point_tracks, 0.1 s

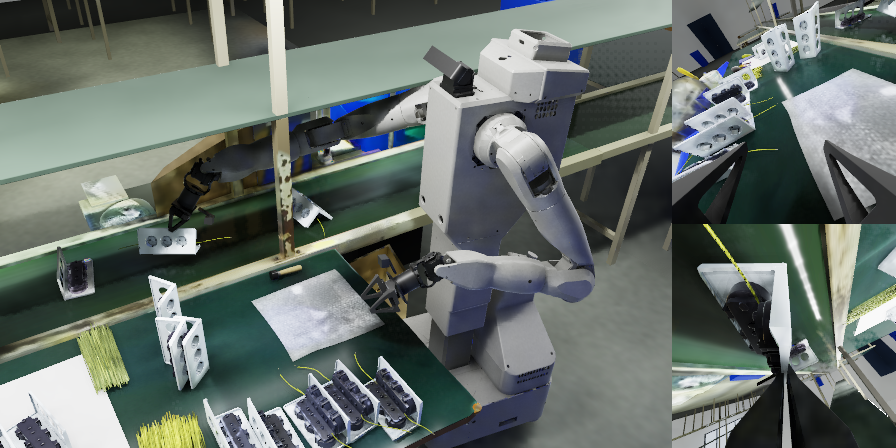R -524 13 1990, -53 82 21, 0 25 -97, 4. L 93 218 1727, -88 48 -5, -19 -26 94, 90. Camera 1281, 0 -83 -56
0: (189.6, 196.6, 1.964)
1: (172.7, 227.0, 2.001)
2: (170.8, 228.9, 1.978)
10: (407.2, 281.7, 1.733)
11: (364.7, 295.2, 1.779)
12: (374.4, 310.4, 1.675)

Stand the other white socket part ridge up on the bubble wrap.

0: (194.9, 195.0, 1.981)
1: (176.9, 225.5, 2.011)
2: (175.2, 226.7, 1.991)
10: (407.4, 282.1, 1.734)
11: (365.0, 295.6, 1.781)
12: (374.6, 310.8, 1.677)
